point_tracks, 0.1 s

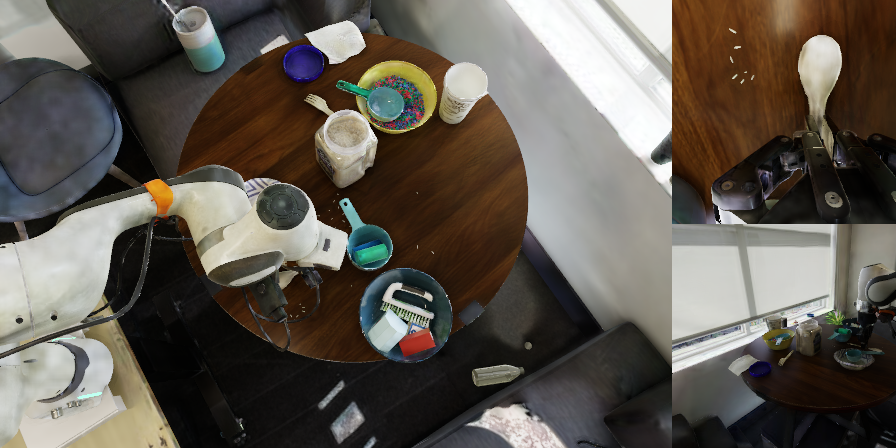R -71 85 958, -1 32 95, -53 -80 27, 12. Camera 968, 0 -29 -96
0: (296.9, 250.0, 0.844)
1: (305.1, 272.7, 0.954)
2: (297.0, 259.7, 0.962)

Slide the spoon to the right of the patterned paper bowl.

0: (287.4, 254.8, 0.847)
1: (296.1, 272.4, 0.959)
2: (291.0, 264.2, 0.964)
